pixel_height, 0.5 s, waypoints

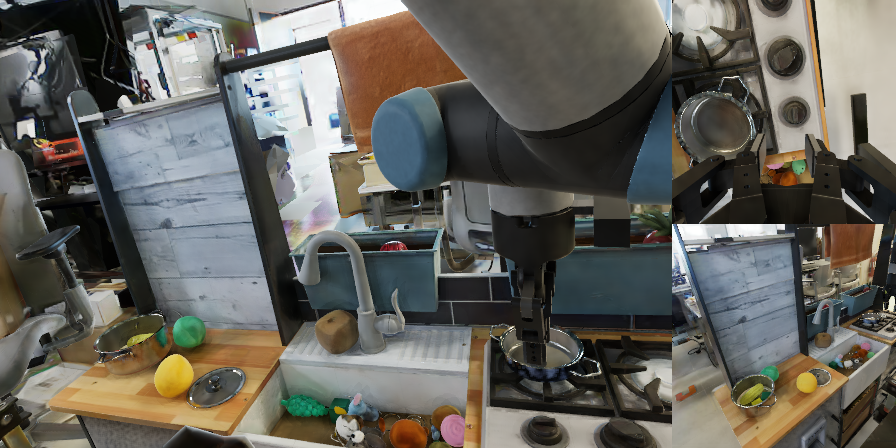R 168 296 393, 0 100 0, -50 0 -87, 36. Camera 428, -6 30 95, 98 19 0

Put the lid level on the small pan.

R383321120500497500499
